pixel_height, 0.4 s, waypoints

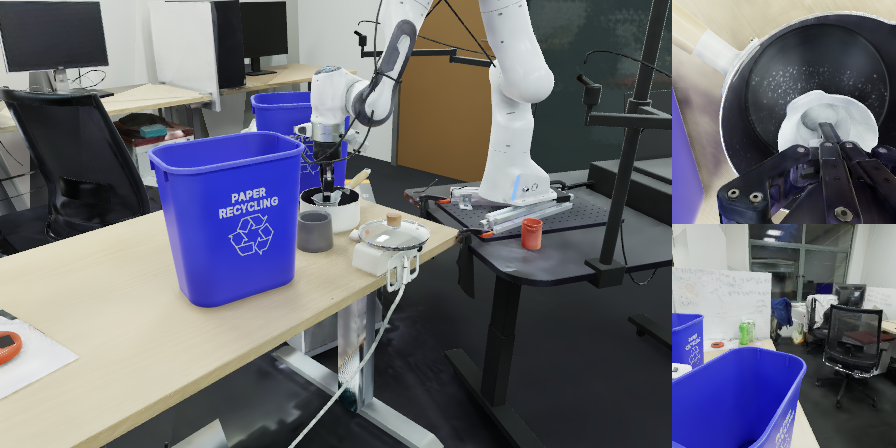R -29 521 1384, -2 100 1, 12 1 -99, 0. Camera 593, 0 40 92, 100 1 0

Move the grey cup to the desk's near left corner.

R326186137497490497540
